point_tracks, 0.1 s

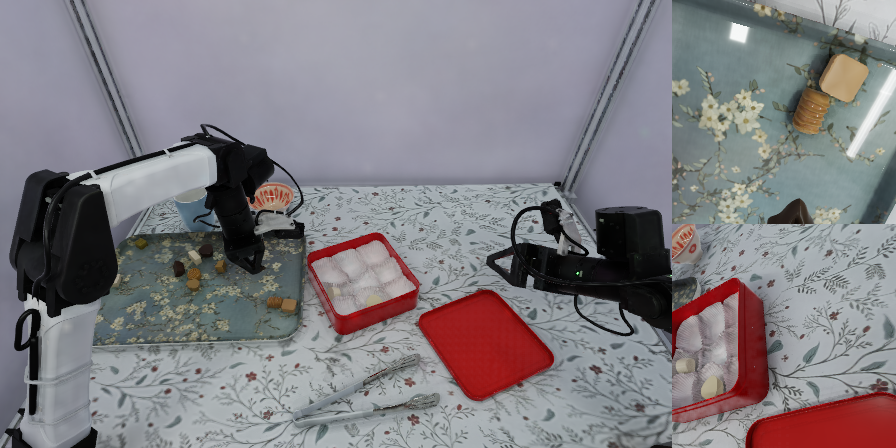R 300 69 680, -50 -5 87, 85 17 50, 92. L -158 80 767, 13 77 63, 28 58 -76, 19. Camera 667, -3 -75 -66
0: (585.5, 276.1, 0.576)
1: (490.7, 260.3, 0.652)
2: (532.2, 268.3, 0.708)
10: (235.4, 217.1, 0.691)
11: (254.9, 272.4, 0.752)
12: (252.4, 259.1, 0.782)

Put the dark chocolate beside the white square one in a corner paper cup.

0: (585.5, 276.1, 0.576)
1: (490.7, 260.4, 0.652)
2: (532.1, 268.2, 0.708)
10: (278.6, 215.0, 0.675)
11: (299.8, 268.7, 0.740)
12: (295.1, 256.0, 0.767)
